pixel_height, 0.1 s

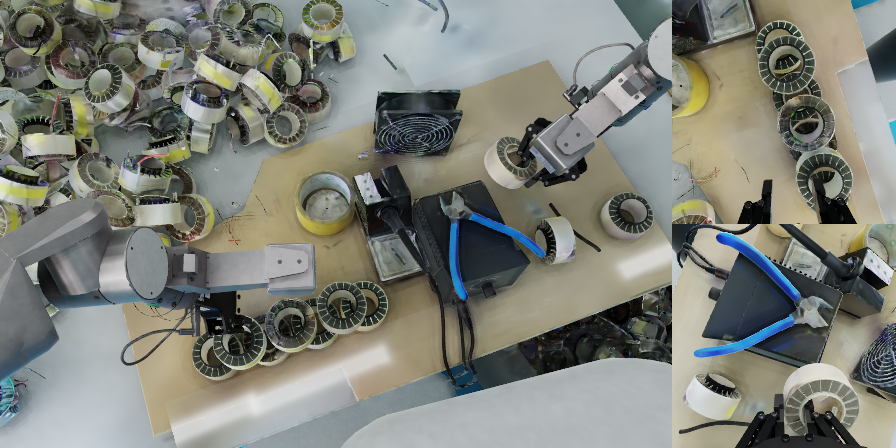R 257 709 356, -38 91 -13, -61 -14 78, 17. L -116 707 177, 29 95 9, 6 7 -100, 36. Camera 832, 0 93 37, 100 0 0

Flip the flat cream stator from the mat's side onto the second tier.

R496181154486498541483 L247289147510487461501
